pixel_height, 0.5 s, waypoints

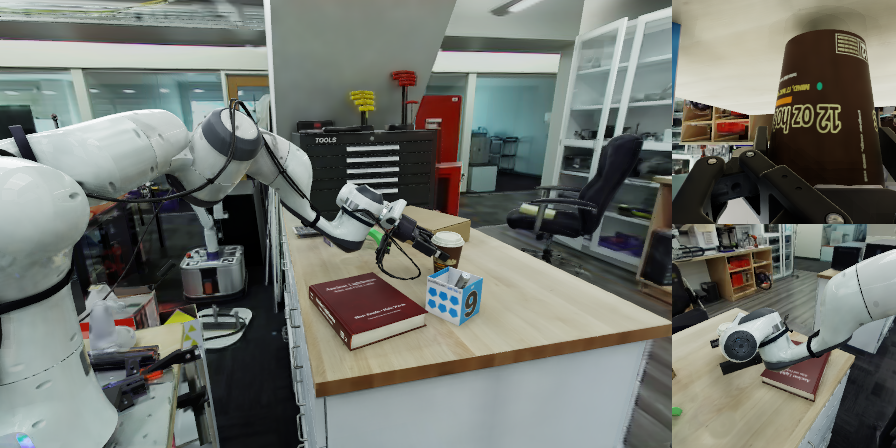R 306 351 875, 84 49 -21, 24 0 97, 80. Camera 439, -1 28 96, 100 2 0

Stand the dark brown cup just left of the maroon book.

R446246110500498500501
